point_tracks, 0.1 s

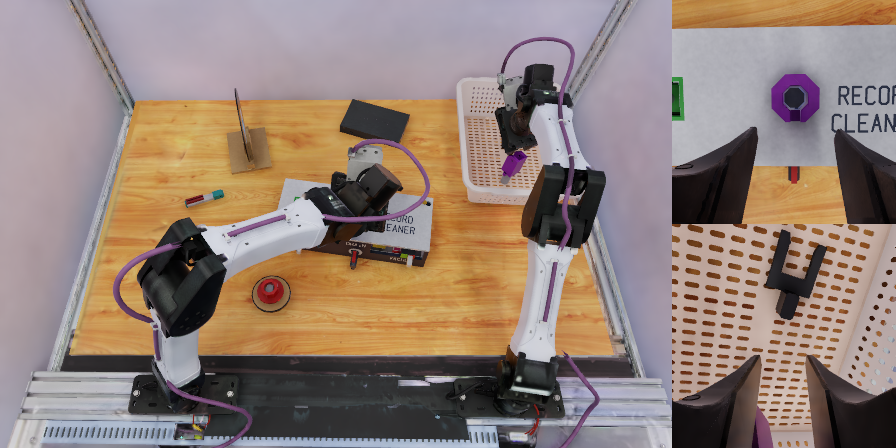R 430 -187 1152, 11 1 99, 97 -24 -11, 34. L 49 -25 979, 15 -28 95, 98 15 -11, 59. Camera 974, 0 -50 -87
0: (530.2, 136.4, 1.032)
1: (504.4, 148.9, 1.155)
2: (527.0, 143.1, 1.149)
10: (352.9, 228.7, 0.865)
11: (379.1, 214.4, 0.974)
12: (340.8, 208.8, 0.984)

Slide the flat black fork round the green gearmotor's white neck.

0: (531.1, 134.1, 1.034)
1: (505.1, 144.9, 1.156)
2: (527.5, 139.6, 1.150)
10: (353.8, 229.4, 0.867)
11: (380.4, 215.6, 0.976)
12: (342.3, 209.7, 0.986)
